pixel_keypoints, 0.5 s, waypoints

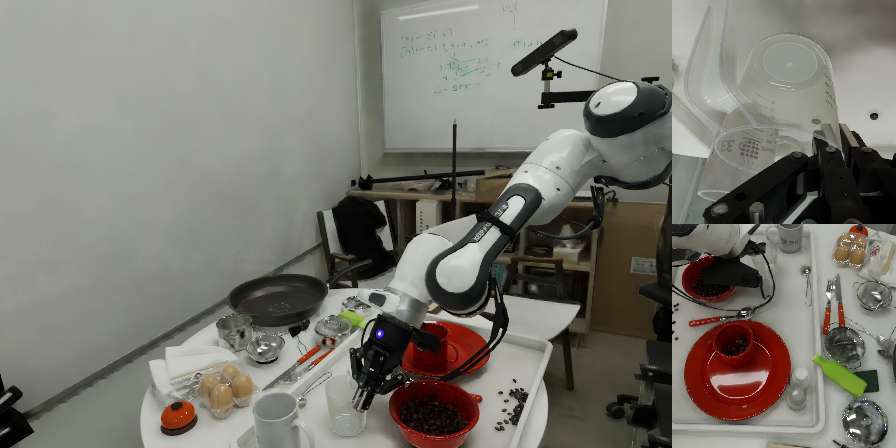R 45 330 814, -44 88 -17, 73 23 -65, 7. Camera 607, -5 -96 -26

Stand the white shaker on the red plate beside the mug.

R552676501515755512538778488
